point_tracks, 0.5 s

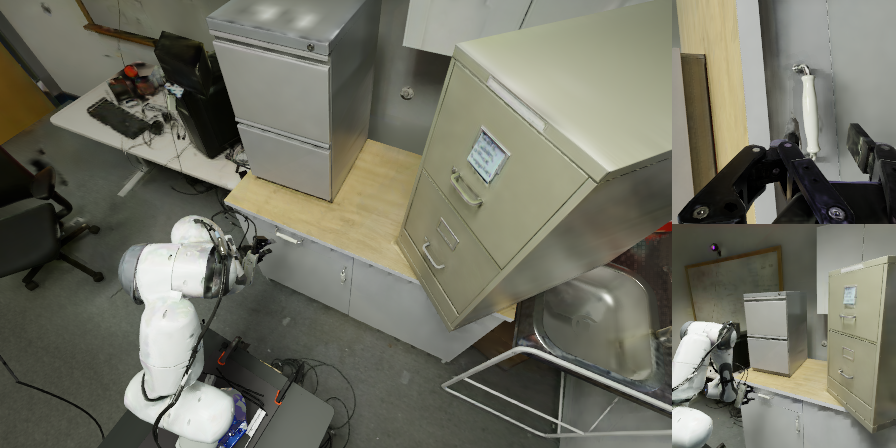R -269 91 1304, 61 -20 76, -31 83 47, 38. Camera 1098, 0 -57 -82
0: (245.6, 254.4, 1.213)
1: (271.5, 240.6, 1.291)
2: (268.5, 251.9, 1.318)

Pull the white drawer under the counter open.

0: (250.5, 255.9, 1.251)
1: (273.6, 239.2, 1.326)
2: (272.3, 250.3, 1.355)
